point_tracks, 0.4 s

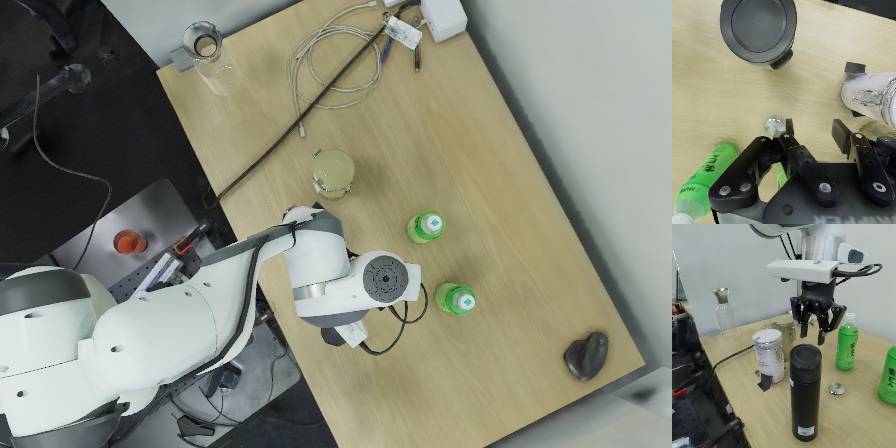R 44 114 1153, -9 11 99, -63 -77 3, 48. Camera 1361, 0 -8 -100
0: (365.4, 278.5, 1.034)
1: (367.7, 292.0, 1.152)
2: (346.6, 266.2, 1.154)

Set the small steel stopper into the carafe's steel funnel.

0: (383.8, 276.4, 1.084)
1: (386.3, 287.9, 1.202)
2: (366.8, 264.8, 1.204)
